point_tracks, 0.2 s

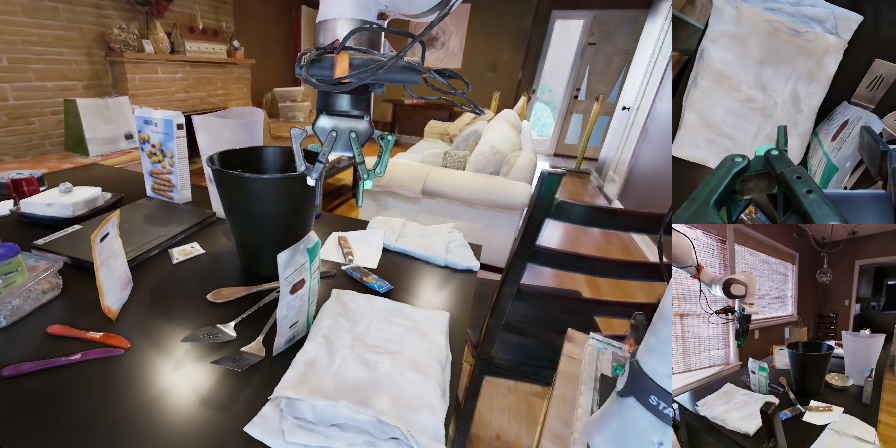R 3 -34 504, -6 96 26, -100 -4 -7, 56. Camera 479, 4 -91 -41
0: (343.6, 110.3, 0.473)
1: (364.9, 200.8, 0.507)
2: (311.3, 198.4, 0.502)

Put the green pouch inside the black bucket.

0: (321.9, 115.6, 0.503)
1: (346.3, 200.7, 0.532)
2: (295.9, 198.7, 0.538)
